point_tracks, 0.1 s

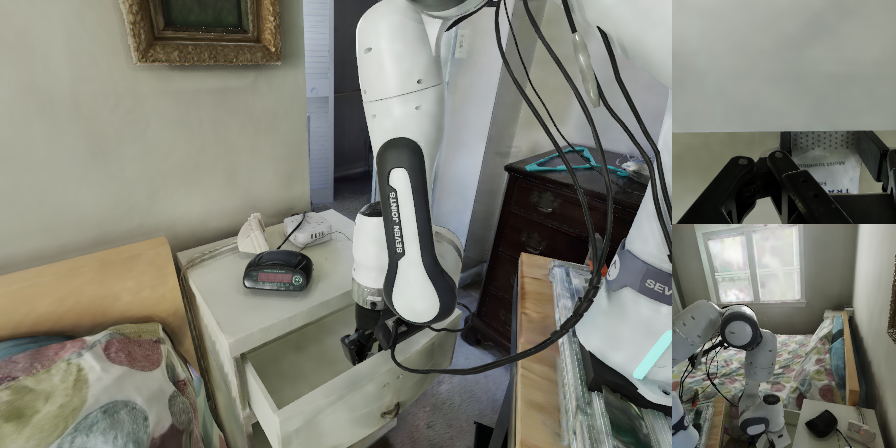R 74 281 724, 0 90 44, -83 25 -50, 54. Camera 633, 0 -90 -44
0: (374.9, 315.8, 0.671)
1: (385.8, 353.8, 0.743)
2: (357.8, 370.0, 0.706)

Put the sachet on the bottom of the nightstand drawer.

0: (369.7, 328.6, 0.683)
1: (378.6, 366.4, 0.752)
2: (355.9, 379.7, 0.722)
